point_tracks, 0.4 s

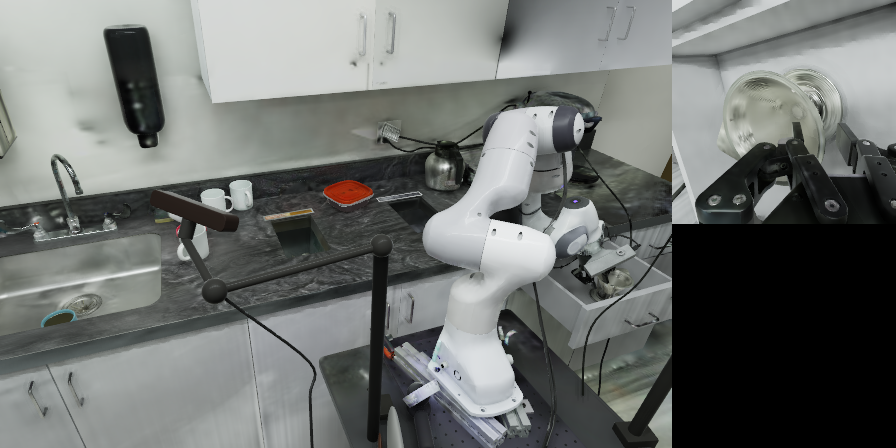R 838 185 1396, 50 72 49, -86 49 16, 36. Camera 763, 0 -86 -50
0: (591.5, 256.4, 1.337)
1: (608.0, 278.0, 1.391)
2: (591.1, 286.2, 1.400)

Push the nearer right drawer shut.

0: (591.4, 255.6, 1.336)
1: (607.5, 277.4, 1.391)
2: (590.8, 285.5, 1.400)
